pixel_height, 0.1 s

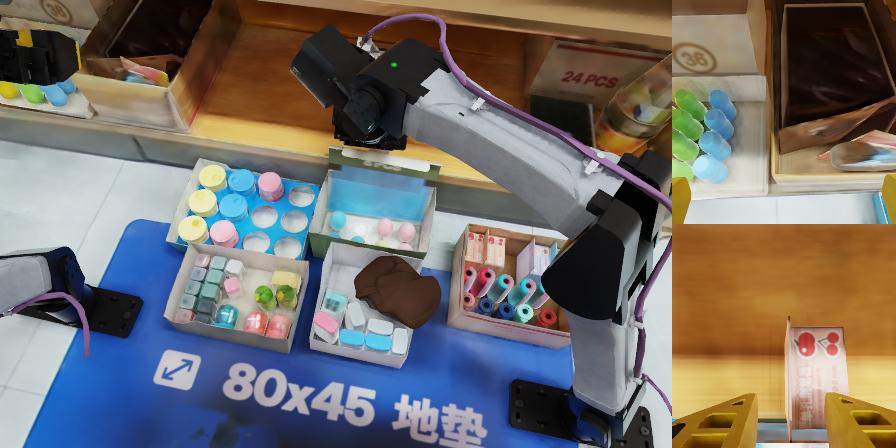R 58 504 442, 13 78 61, 98 -2 -17, 29. L -409 405 495, 17 57 80, 98 0 -21, 93. Camera 703, 0 88 47, 100 0 0

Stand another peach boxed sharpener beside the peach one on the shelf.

R375119215502500503501 L037046298
